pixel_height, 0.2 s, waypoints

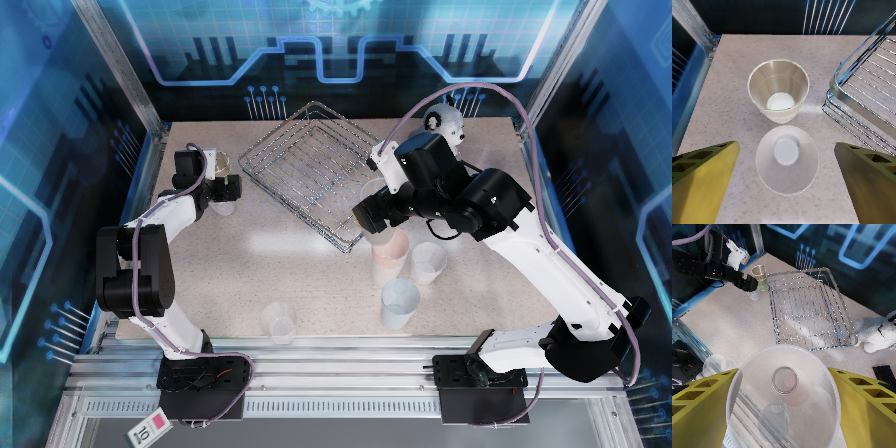R 72 610 415, -46 71 53, 76 1 65, 81. L -322 851 621, -3 71 70, 100 0 4, 92. Camera 961, -1 86 51, 100 1 0

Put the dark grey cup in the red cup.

R393197355503499501489 L215185111500500500501
